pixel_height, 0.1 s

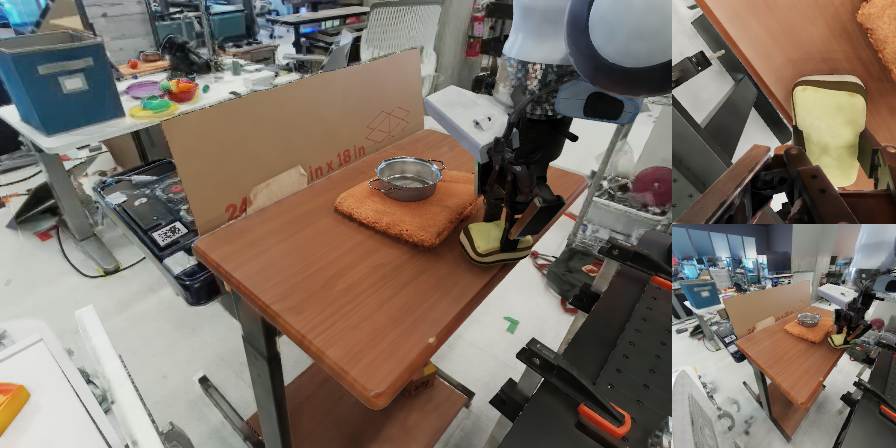R 209 304 410, 0 100 0, -19 0 98, 40. Camera 343, 0 58 82, 100 1 0

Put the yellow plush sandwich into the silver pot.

R499234037499500500461
